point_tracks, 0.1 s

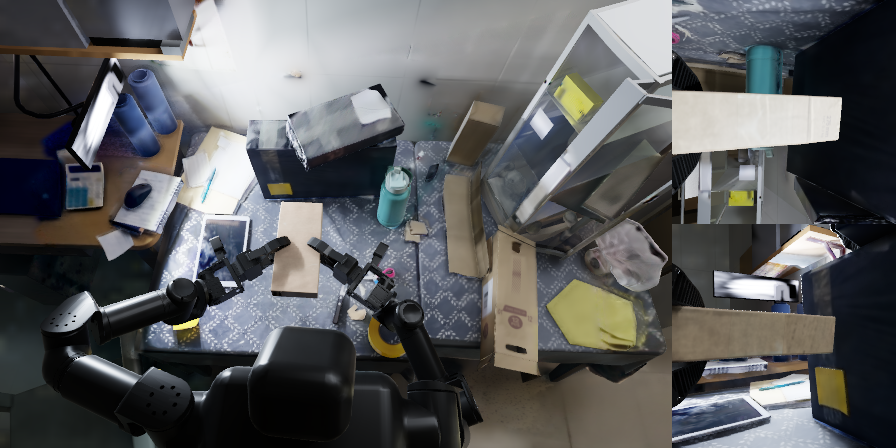R -69 61 1142, -80 -54 26, -3 47 88, 36. L -140 59 1143, 84 -47 27, 2 -47 -88, 37. Camera 1227, 2 -47 -88
0: (345.9, 269.4, 1.111)
1: (311.7, 241.1, 1.118)
2: (312.1, 249.4, 1.167)
10: (249.3, 265.7, 1.111)
11: (286.2, 240.3, 1.118)
12: (287.9, 248.9, 1.168)

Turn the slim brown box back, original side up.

0: (345.5, 269.8, 1.110)
1: (311.1, 239.4, 1.105)
2: (312.0, 251.9, 1.179)
10: (249.1, 265.2, 1.110)
11: (286.7, 242.7, 1.134)
12: (287.3, 245.8, 1.152)
